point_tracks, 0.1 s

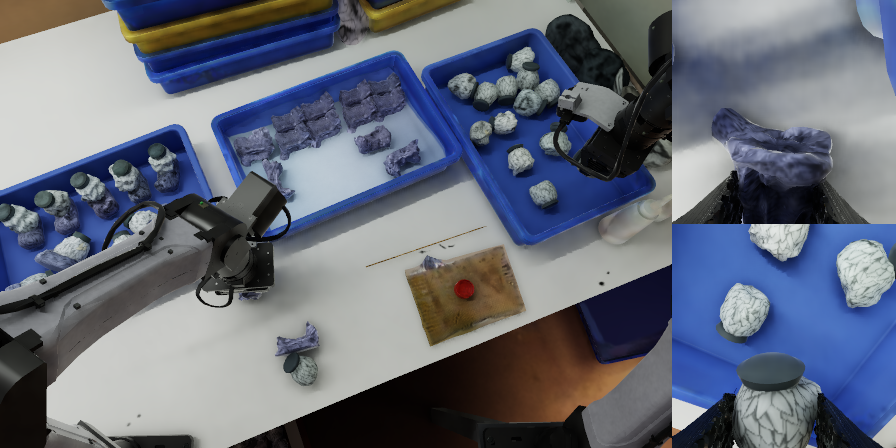R 391 -97 648, 1 29 96, 62 -75 22, 40. L -140 91 698, 0 34 94, 100 -7 2, 33. Camera 702, 0 -35 -94
0: (649.0, 118.3, 0.534)
1: (584.7, 174.5, 0.642)
2: (604.4, 145.8, 0.655)
10: (232.9, 260.9, 0.585)
11: (266.3, 278.6, 0.698)
12: (233.4, 281.1, 0.697)

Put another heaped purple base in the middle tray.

0: (657.5, 116.9, 0.552)
1: (595.6, 174.4, 0.657)
2: (611.2, 150.4, 0.672)
10: (232.2, 262.7, 0.586)
11: (263.0, 281.1, 0.699)
12: (233.9, 283.2, 0.698)
